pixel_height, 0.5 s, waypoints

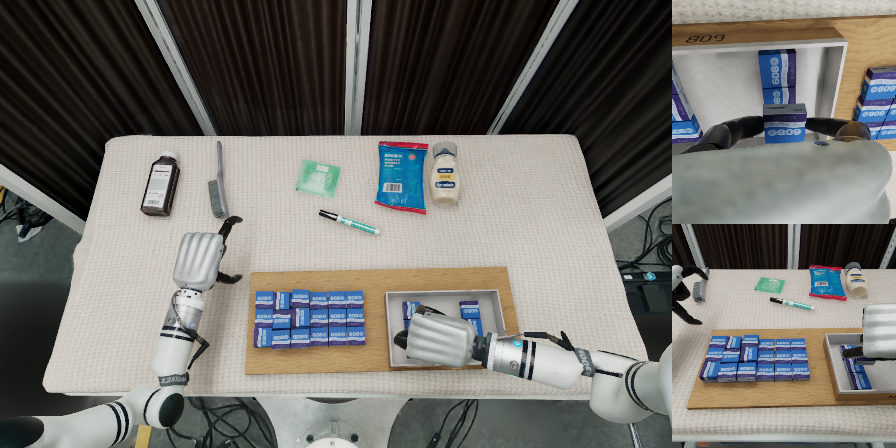R 160 791 119, -8 96 26, -100 -8 0, 33, tips -3 97 119, -14 128 140, -19 78 87, -34 80 74, -52 78 70. L -196 783 283, 56 72 41, 5 -52 85, 105, tips 9 67 142, 20 161 140, 24 79 86, 38 78 74, 53 77 64. Camera 873, 0 92 40, 100 0 0

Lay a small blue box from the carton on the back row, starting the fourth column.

R344302081500498507478t500500500l500500500 L238249090500500500501t500500500l500500500
